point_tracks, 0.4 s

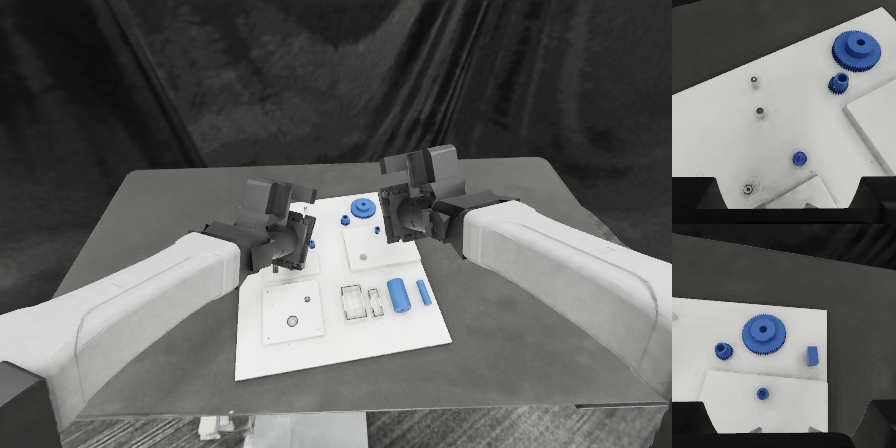R 126 14 581, -17 -9 98, 96 -22 14, 40. L -84 67 592, 22 -3 97, 95 24 -21, 34. Camera 544, -2 -61 -79
0: (425.5, 239.4, 0.463)
1: (383.8, 234.2, 0.577)
2: (411.1, 227.6, 0.586)
10: (269.7, 265.9, 0.475)
11: (307.7, 259.4, 0.586)
12: (283.8, 252.6, 0.597)

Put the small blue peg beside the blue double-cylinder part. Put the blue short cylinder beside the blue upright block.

0: (415.7, 240.6, 0.468)
1: (374.3, 235.1, 0.579)
2: (400.9, 227.7, 0.590)
10: (273.8, 259.3, 0.468)
11: (312.6, 250.4, 0.578)
12: (288.2, 243.3, 0.589)
